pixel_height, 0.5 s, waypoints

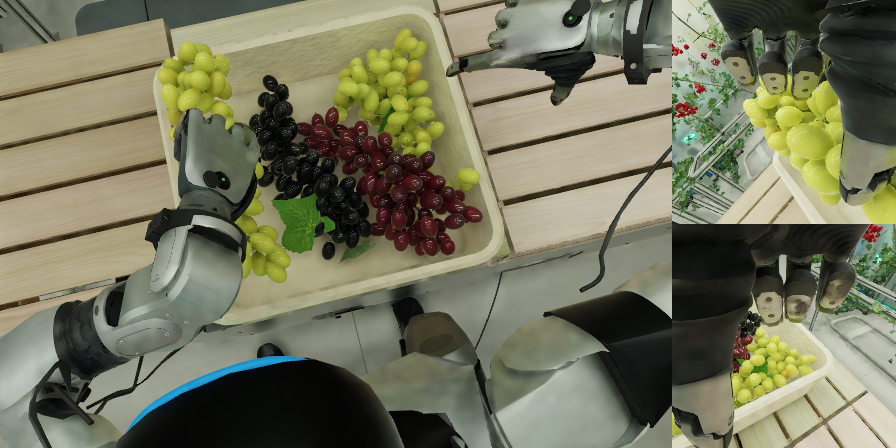R 180 516 259, 11 99 5, 95 -9 -29, 90, tips -18 -55 135, -19 -168 127, 3 -89 86, 15 -87 85, 32 -94 83. L -123 531 164, -38 91 16, 31 -4 95, 75, tips -6 60 136, -9 155 132, 9 87 86, 22 90 85, 38 96 78. Camera 1022, 0 98 21, 100 0 0

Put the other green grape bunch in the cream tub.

R515078506500500500503t500499500i500501501r500500500 L226191399493504500458t500499500l500500500
